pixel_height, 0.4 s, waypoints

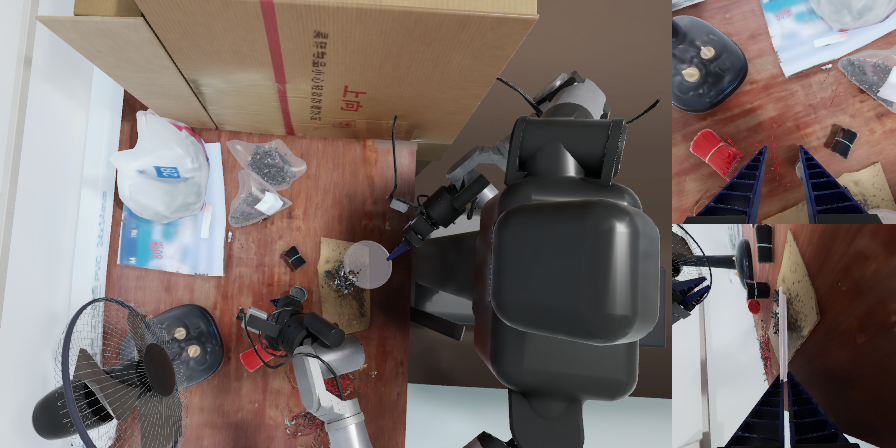R 148 1109 -7, -72 35 -60, 27 94 22, 6. L -156 1004 -132, -55 80 23, 38 0 92, 38. Camera 1163, 0 100 7, 100 0 0

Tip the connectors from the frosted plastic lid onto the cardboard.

R400248063499500501494 L269310159500500500501
